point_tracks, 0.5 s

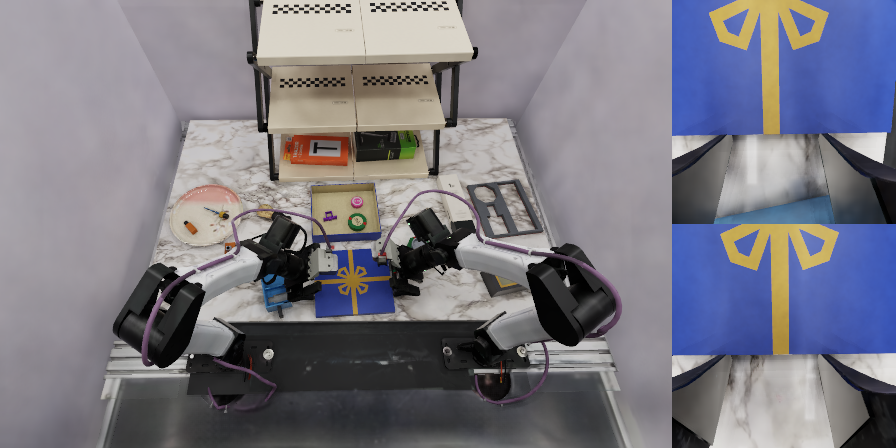R 150 145 969, -65 42 63, -6 -86 52, 69. L -62 154 965, 66 36 66, 6 85 -52, 70. Camera 929, 0 -51 -86
0: (430.5, 262.9, 0.893)
1: (395.7, 295.5, 0.946)
2: (391.1, 263.7, 0.992)
10: (276.8, 270.4, 0.886)
11: (312.5, 299.7, 0.941)
12: (311.7, 267.5, 0.988)

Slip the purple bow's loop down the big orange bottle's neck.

0: (444.8, 257.9, 0.865)
1: (408.0, 292.7, 0.915)
2: (402.1, 260.1, 0.963)
10: (263.1, 268.0, 0.856)
11: (301.2, 299.1, 0.908)
12: (301.2, 266.0, 0.957)
